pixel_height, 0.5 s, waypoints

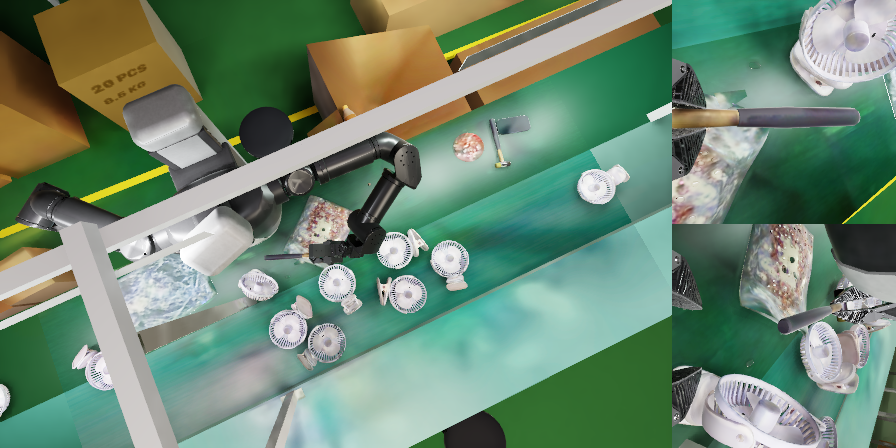R -411 1296 47, 85 50 -16, -18 0 -98, 46. L -96 1303 50, -62 78 -4, -5 1 100, 13. Camera 1441, 0 99 13, 100 0 0

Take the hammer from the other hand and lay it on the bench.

R231255145500500500499 L342234133502463499487
